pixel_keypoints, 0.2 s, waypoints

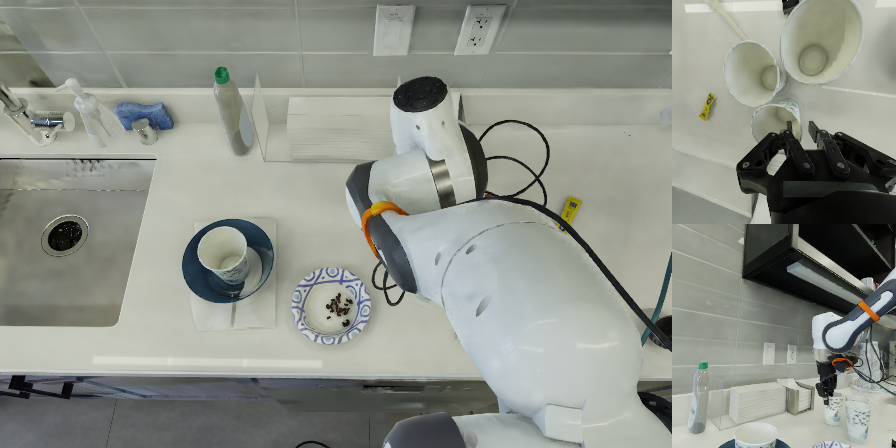R 189 -21 856, 25 43 87, -96 20 18, 32. Camera 852, -1 -45 -89

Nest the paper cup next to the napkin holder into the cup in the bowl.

R593437499609480500585487499
